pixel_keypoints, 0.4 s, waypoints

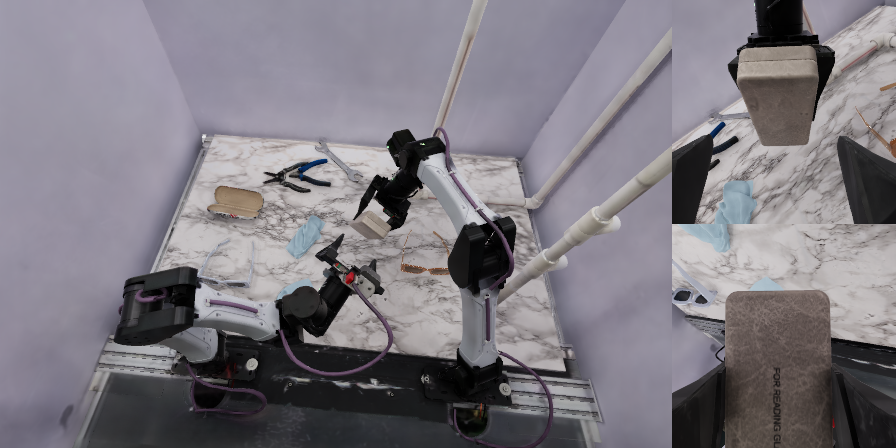R 84 -4 894, -47 52 71, 79 60 9, 67. L 48 60 775, 56 -76 33, 78 62 12, 88. Camera 923, 2 -54 -84

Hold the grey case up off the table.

R560458508526490509540506505 L491607500541563501502516500
